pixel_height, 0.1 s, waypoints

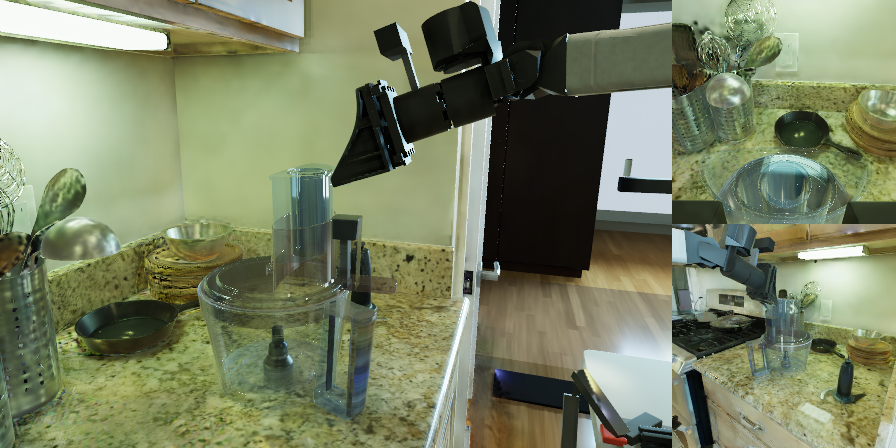R 9 92 619, -91 33 24, 26 1 97, 19. Camera 378, 0 24 97, 100 0 0

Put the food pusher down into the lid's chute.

R341193268501500501481
